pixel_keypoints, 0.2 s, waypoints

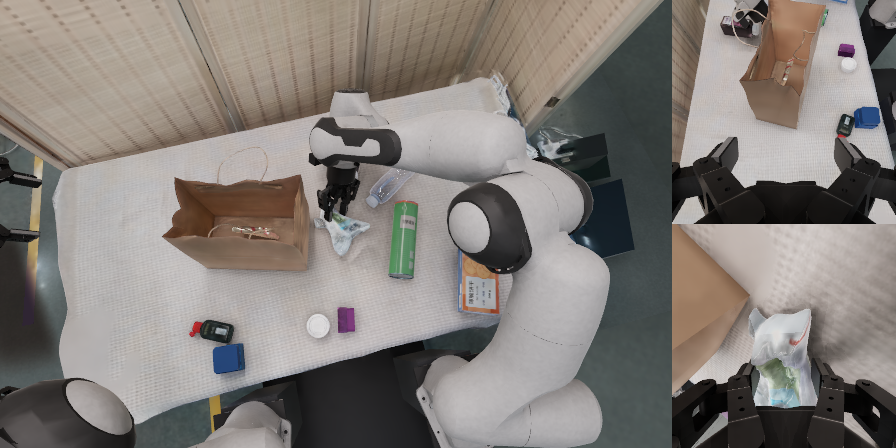R 0 -31 1025, -10 81 57, 73 -33 60, 46. L -487 -25 605, 56 14 82, 21 93 -31, 85. Camera 1008, 0 -31 -95

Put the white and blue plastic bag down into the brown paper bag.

R511413449501477464509473441 L116454500200523500202434500
